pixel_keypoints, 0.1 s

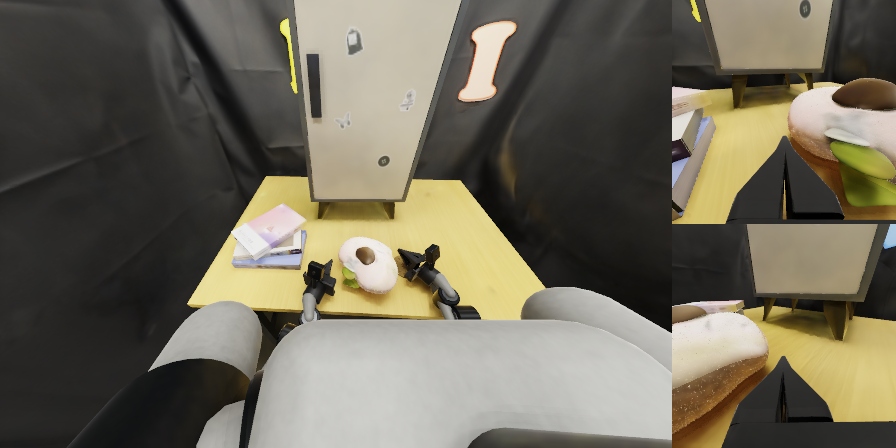R 227 97 662, -61 -57 55, 79 -43 43, 0. L -17 131 633, 41 -65 64, 91 29 -30, 0. Base. Camera 597, -1 -71 -70

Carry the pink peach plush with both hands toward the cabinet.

R596593460566551476571548474 L473593539496552527490549529 B500500500
